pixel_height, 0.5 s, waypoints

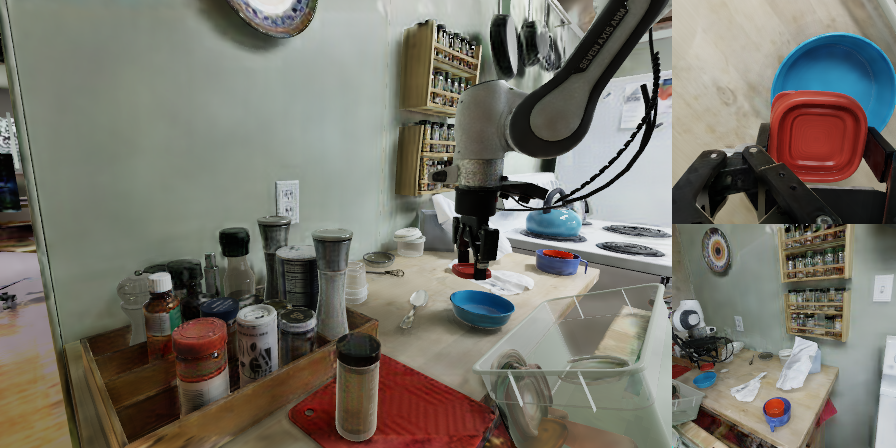R 270 211 615, 3 100 0, 4 0 -100, 69. Camera 307, 0 19 98, 100 -1 0

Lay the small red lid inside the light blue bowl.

R480281082500500503460
